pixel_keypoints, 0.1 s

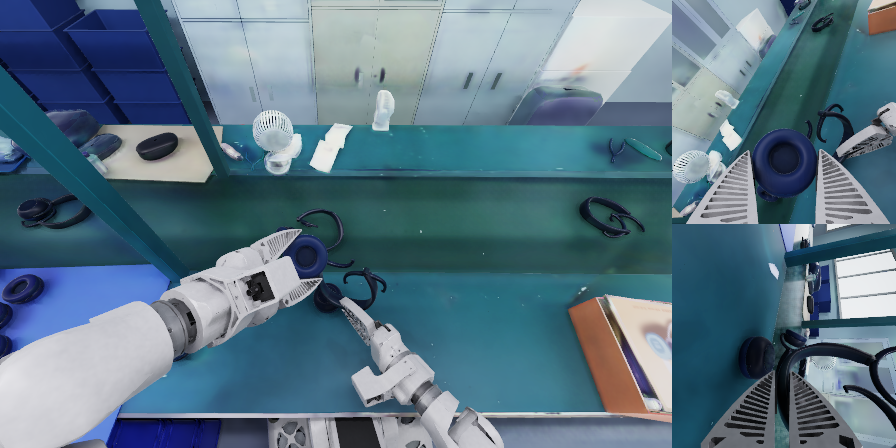R 25 201 663, -55 -45 70, -12 -79 -60, 15. L -58 61 487, 43 -16 89, 39 92 -2, 84. Base. Camera 744, 0 -59 -81

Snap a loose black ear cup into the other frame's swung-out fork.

R542677500511625493509618507 L436573497485564499474515491 B500500500
